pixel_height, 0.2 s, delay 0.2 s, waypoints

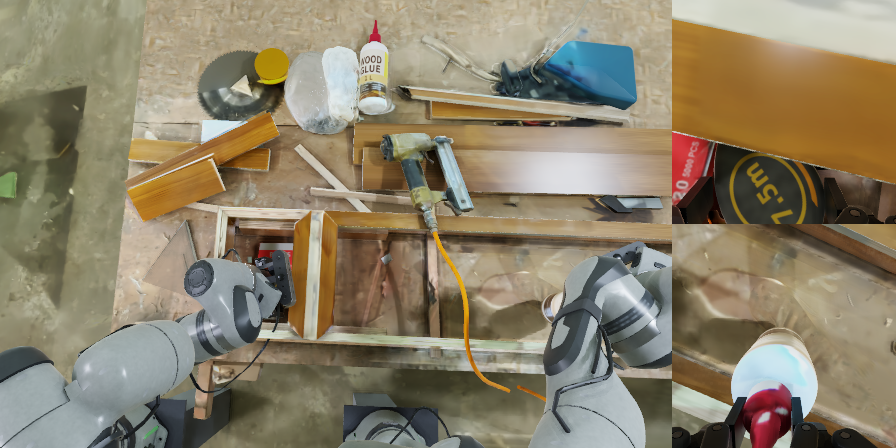R 523 1082 56, 0 100 0, 93 0 36, 34. L -133 1283 106, 37 93 0, 17 -6 -98, 79. Camera 1323, 0 98 21, 100 0 0

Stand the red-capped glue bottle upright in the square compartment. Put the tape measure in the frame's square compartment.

R580306270500499500466 L283290051500500501506
